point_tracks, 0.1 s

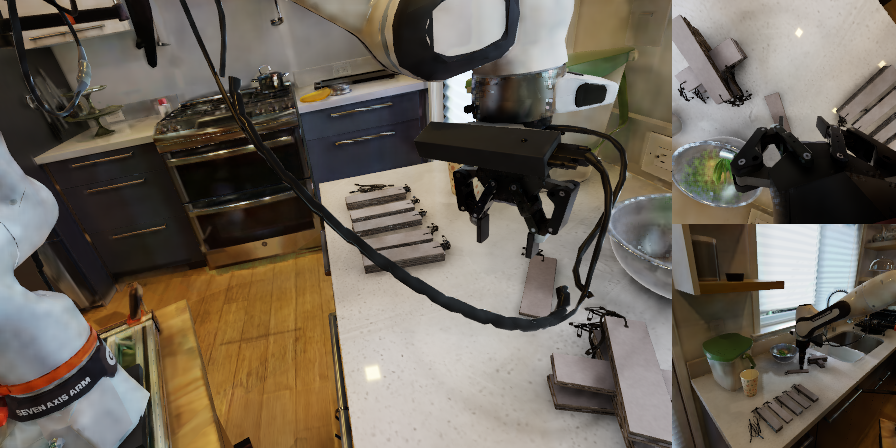R 226 25 480, 17 87 47, -65 -26 71, 62. Camera 369, -17 -85 -49
0: (511.4, 156.1, 0.424)
1: (539.1, 252.2, 0.451)
2: (477.7, 234.0, 0.510)

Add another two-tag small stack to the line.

0: (537.9, 159.5, 0.419)
1: (563.5, 254.3, 0.451)
2: (496.9, 237.7, 0.504)
